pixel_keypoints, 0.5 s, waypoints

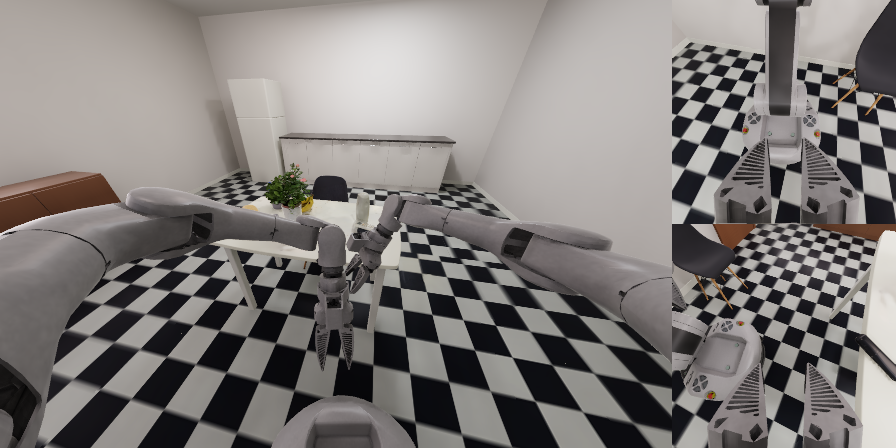R 54 221 720, -42 81 41, -21 -53 82, 76. L -2 370 503, 3 100 5, -100 3 -4, 59. Base. Camera 678, 0 -84 -54

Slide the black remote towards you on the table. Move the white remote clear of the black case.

R529552499518603492510570505 L498641500484707500515705500 B510508489
